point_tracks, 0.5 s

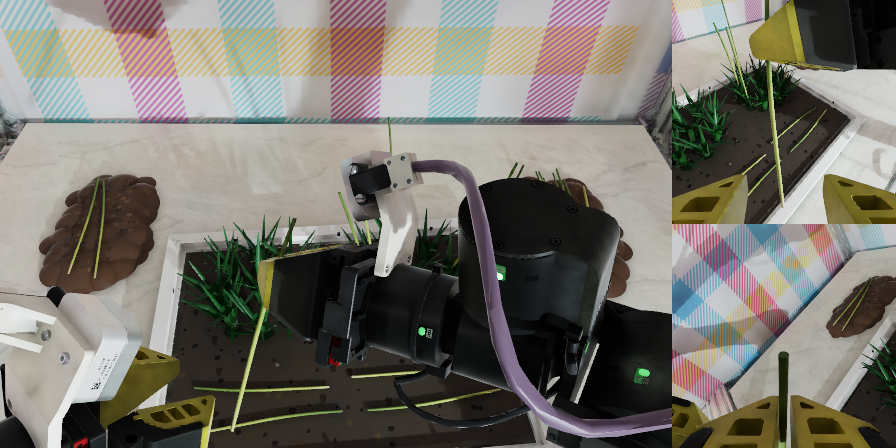R -45 36 393, -88 -20 44, 46 -9 88, 3. L -102 110 354, 66 -21 72, 72 43 -54, 38. Camera 585, 0 -68 -73
0: (431.2, 318.3, 0.340)
1: (264.9, 276.1, 0.383)
2: (282.9, 270.7, 0.404)
10: (-29.6, 496.8, 0.267)
11: (207.3, 418.9, 0.338)
12: (156.7, 366.0, 0.369)

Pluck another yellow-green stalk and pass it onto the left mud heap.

0: (431.1, 318.5, 0.340)
1: (266.1, 275.8, 0.385)
2: (281.8, 271.0, 0.402)
10: (85.8, 423.8, 0.316)
11: (272.1, 366.0, 0.386)
12: (220.2, 326.7, 0.419)
